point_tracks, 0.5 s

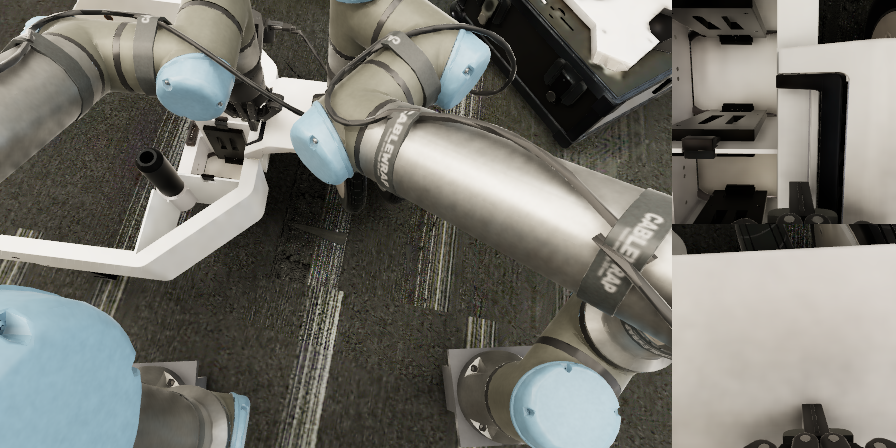R 22 -164 695, -2 31 95, 99 12 -2, 0. L -153 -187 731, -2 31 95, 99 12 -1, 0. Camera 945, 2 -32 -95
0: (352.6, 88.2, 0.581)
1: (342.9, 131.1, 0.695)
2: (354.3, 132.4, 0.695)
10: (240.6, 81.1, 0.617)
11: (259.4, 124.2, 0.731)
12: (248.6, 122.9, 0.731)

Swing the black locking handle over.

0: (352.8, 86.1, 0.572)
1: (343.3, 130.1, 0.686)
2: (354.6, 131.3, 0.685)
10: (239.3, 80.6, 0.617)
11: (258.3, 123.6, 0.731)
12: (247.7, 122.4, 0.731)
